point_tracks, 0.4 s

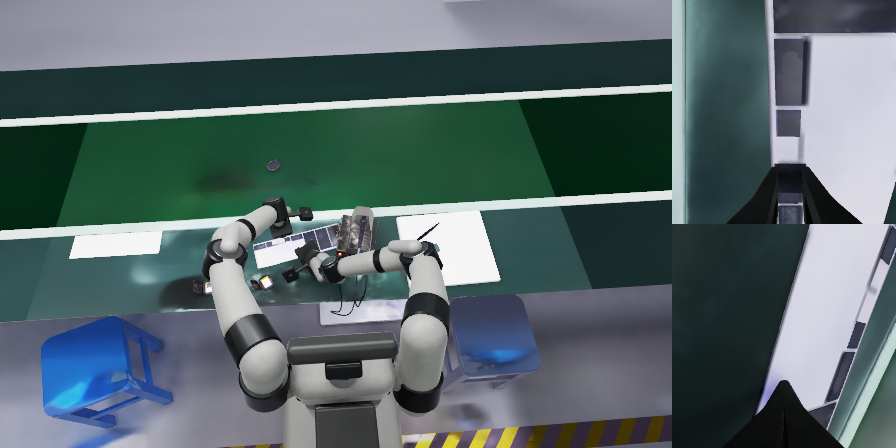R -112 99 1391, -43 -10 90, -46 -83 -32, 0. L -179 33 1383, 1 47 88, 28 84 -46, 13. Camera 1268, -1 -49 -87
0: (316.5, 259.9, 1.284)
1: (304.2, 255.8, 1.394)
2: (301.3, 251.0, 1.388)
10: (277.5, 216.3, 1.278)
11: (283.6, 238.1, 1.376)
12: (281.4, 229.7, 1.391)

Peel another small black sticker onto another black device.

0: (317.1, 261.0, 1.286)
1: (305.3, 257.5, 1.397)
2: (302.3, 252.7, 1.392)
10: (275.1, 213.0, 1.260)
11: (281.1, 235.5, 1.357)
12: (279.0, 227.8, 1.371)
